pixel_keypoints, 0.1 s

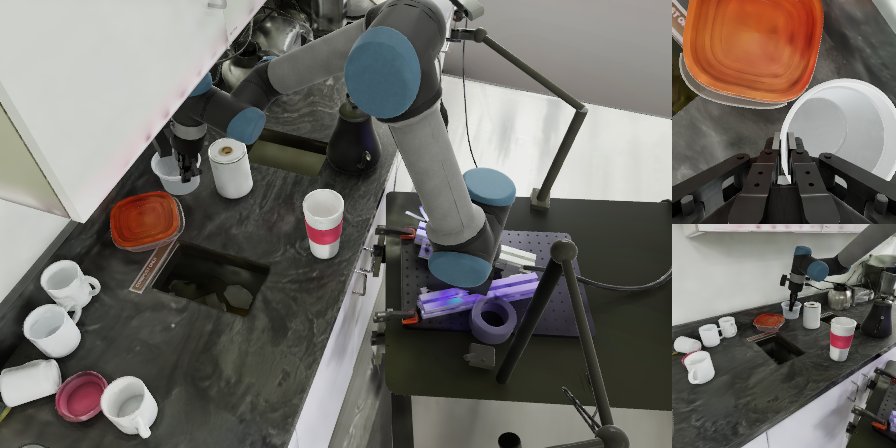R -360 -117 1260, -27 58 77, -50 -76 41, 5. Camera 1018, 0 -63 -78

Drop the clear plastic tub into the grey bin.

R344355487338409491335399487
